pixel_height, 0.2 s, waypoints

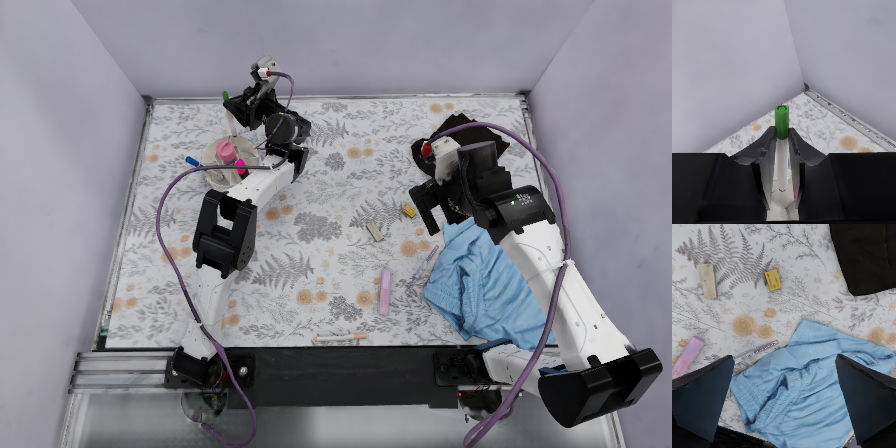R 220 705 318, -19 82 53, 86 -12 50, 93. L -248 673 564, -85 -12 52, 47 27 84, 12. Camera 896, -1 93 37, 100 1 0

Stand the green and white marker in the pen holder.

R444206191500500500500 L230103218499499500488
